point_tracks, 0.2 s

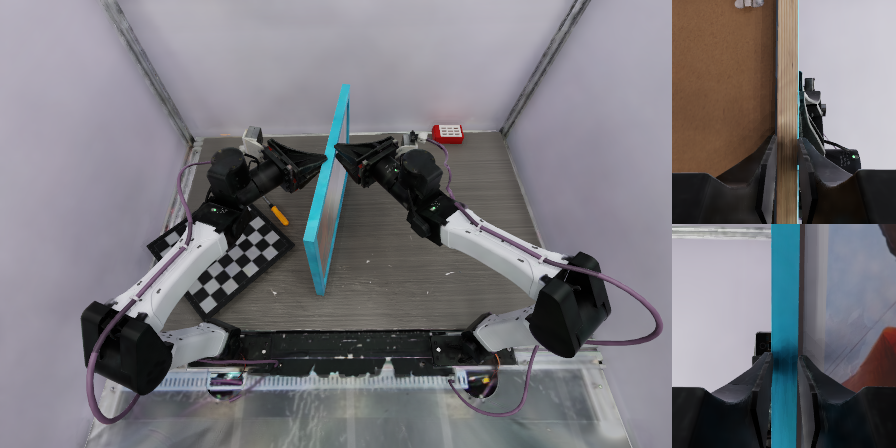R 13 -159 684, -61 -68 40, 4 48 87, 20. L -35 -134 667, 74 -56 36, 5 -49 -87, 15. Camera 856, -2 -50 -87
0: (379.0, 185.7, 0.635)
1: (341.9, 144.2, 0.666)
2: (342.3, 156.7, 0.701)
10: (273.3, 190.5, 0.624)
11: (319.6, 154.9, 0.652)
12: (319.5, 166.0, 0.683)

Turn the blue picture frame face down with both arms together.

0: (377.9, 191.2, 0.634)
1: (343.5, 146.5, 0.659)
2: (342.1, 152.5, 0.677)
10: (270.0, 193.4, 0.625)
11: (318.2, 163.6, 0.663)
12: (317.5, 169.6, 0.680)
